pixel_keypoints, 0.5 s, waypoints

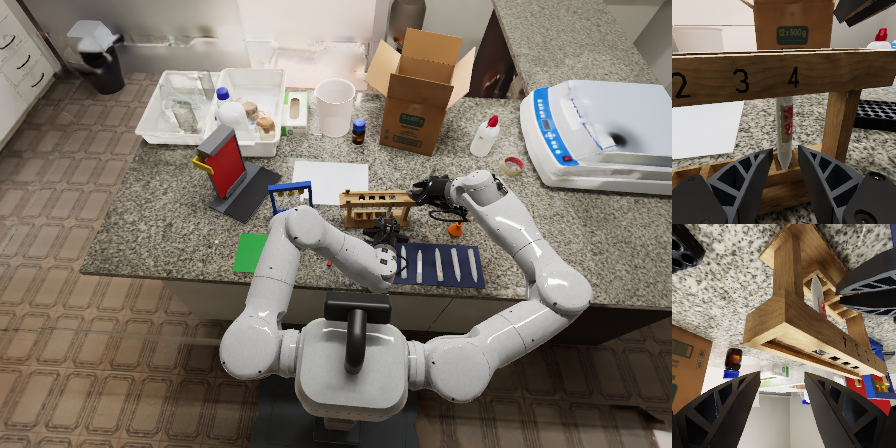R 246 -119 1154, -56 -11 82, -69 60 -40, 37. L 179 -21 1222, 19 -66 73, 98 18 -9, 32. Camera 1079, 1 -54 -84

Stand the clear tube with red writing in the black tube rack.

R599451483571445480563460481 L549527500561493500543489500
